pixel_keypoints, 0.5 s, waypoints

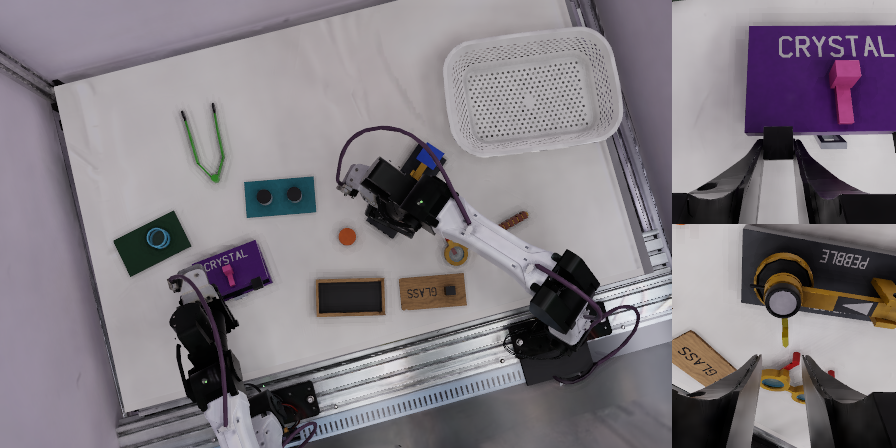R 135 -17 1233, -16 2 99, 43 -90 8, 25. L -239 152 1235, -22 -53 82, 93 -36 2, 20. Camera 1322, 0 -9 -100

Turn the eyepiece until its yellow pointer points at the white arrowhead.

R587484500565501500574473500 L363623454373574469356584468
